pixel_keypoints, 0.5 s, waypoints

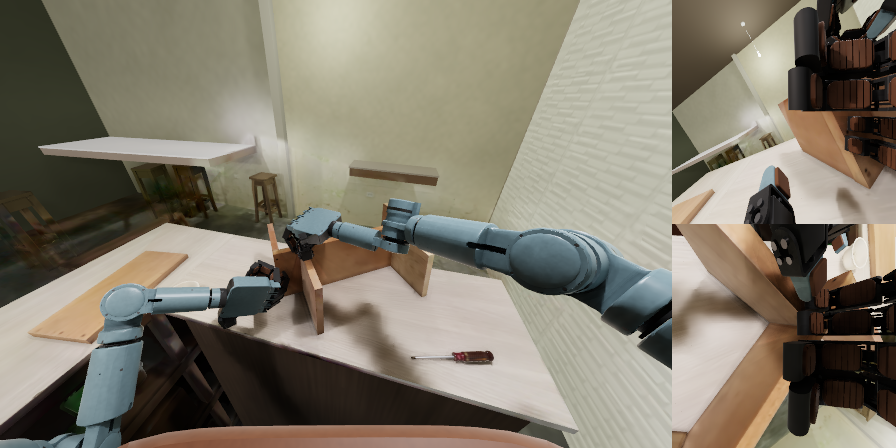R -100 87 617, -1 86 51, 53 44 -73, 0, tips -73 -89 89, -68 -95 101, -41 -92 86, -14 -82 62, 5 -92 53. L -232 158 619, -43 -47 77, 90 -12 43, 92, tips -77 65 114, -96 169 113, -73 183 109, -12 82 59, 8 91 53. Base. Camera 561, 0 -86 -50

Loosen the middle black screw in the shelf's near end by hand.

R461492501464543500467549500t500500501i500499501m500500500r500500499l500500499 L426629501440576500402586513t501502499i501497501m501497501r500500501l500500500 B500500500
